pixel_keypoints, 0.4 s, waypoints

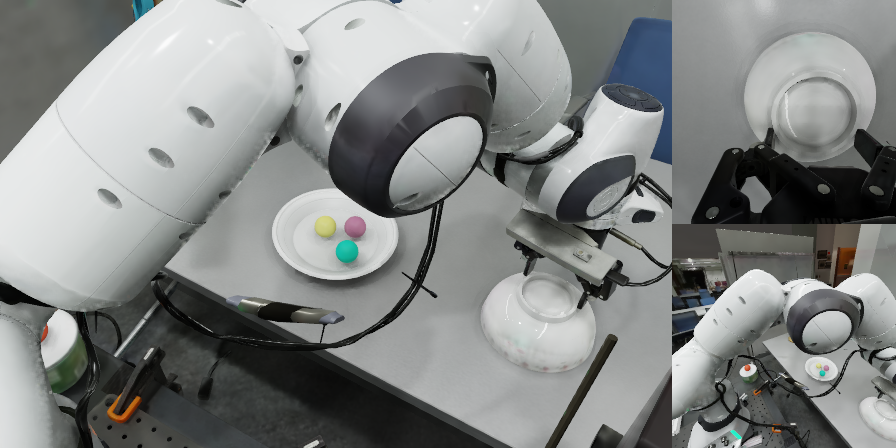R 337 101 925, -1 71 70, -72 -49 49, 89. Camera 730, 0 -72 -70

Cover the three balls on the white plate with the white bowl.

R729530482742642482677581486
